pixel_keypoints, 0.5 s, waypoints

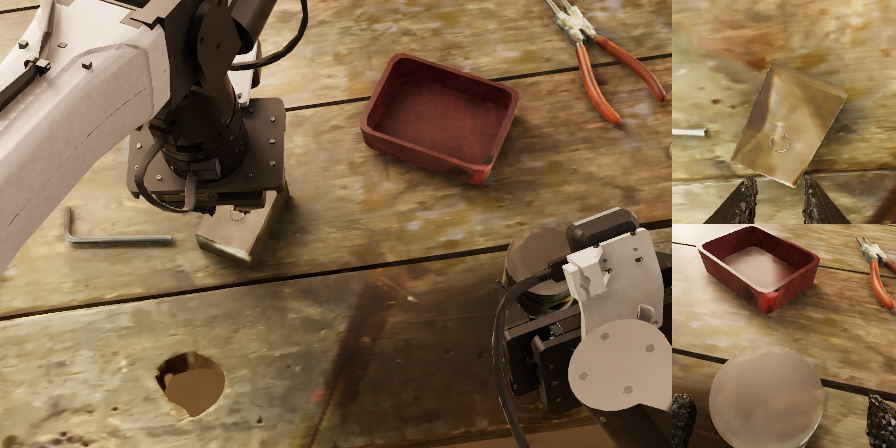R 160 37 766, -25 -57 79, 94 -34 5, 86. L -79 -19 788, 7 37 93, 100 -3 -6, 25. Camera 761, -8 -43 -90

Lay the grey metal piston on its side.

R784737527638611521770531524 L367362530424463527371466527
